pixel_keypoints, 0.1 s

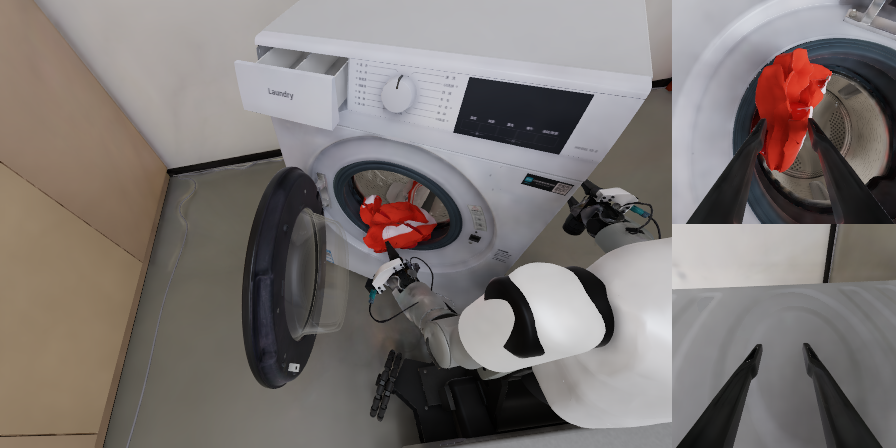R 582 -104 722, 0 -75 66, 9 66 75, 41. L 145 69 774, -15 -57 81, -51 -66 -56, 41. Camera 1081, -11 -57 -81

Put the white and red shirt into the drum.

L569589494552524485559546490
